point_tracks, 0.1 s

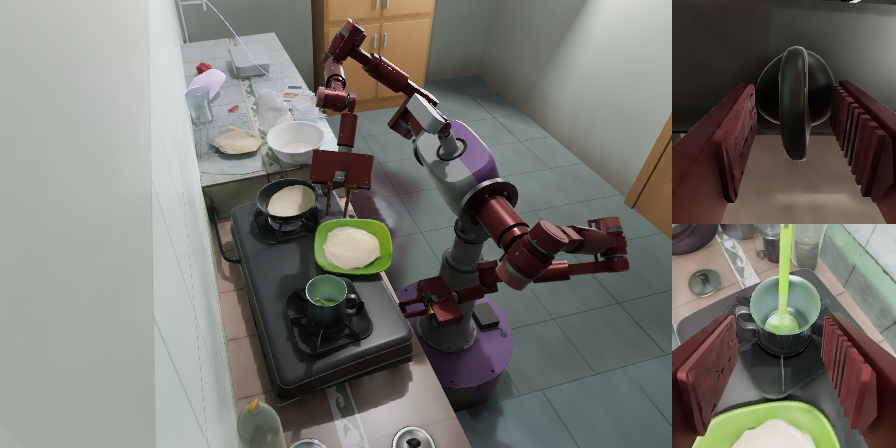R 2 -31 1223, -13 99 -4, -98 -12 15, 39. L 214 267 1428, -96 19 -21, -28 -68 68, 34. Camera 1237, 0 -75 -66
0: (342.5, 167.7, 1.227)
1: (347.5, 213.6, 1.218)
2: (325.8, 211.0, 1.227)
10: (440.2, 301.3, 1.453)
11: (401.6, 303.1, 1.447)
12: (408.2, 317.0, 1.410)

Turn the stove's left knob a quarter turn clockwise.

0: (342.4, 167.8, 1.228)
1: (347.4, 213.6, 1.218)
2: (325.8, 211.0, 1.227)
10: (440.2, 301.3, 1.453)
11: (401.9, 303.7, 1.445)
12: (407.9, 316.4, 1.412)
